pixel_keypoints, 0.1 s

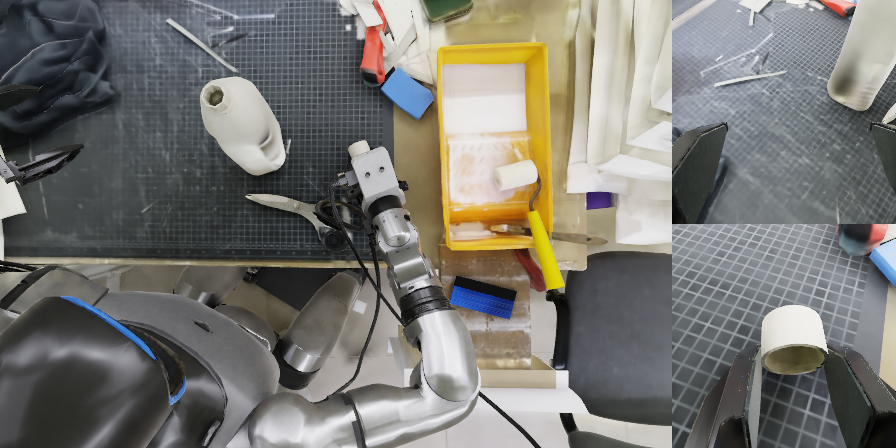R 41 -105 692, -28 -77 57, 93 -37 -5, 31. L -330 -120 510, 65 -49 58, 63 78 -6, 82. Camera 698, -5 0 -100

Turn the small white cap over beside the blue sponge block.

R551489514519408513531401515 L117409500
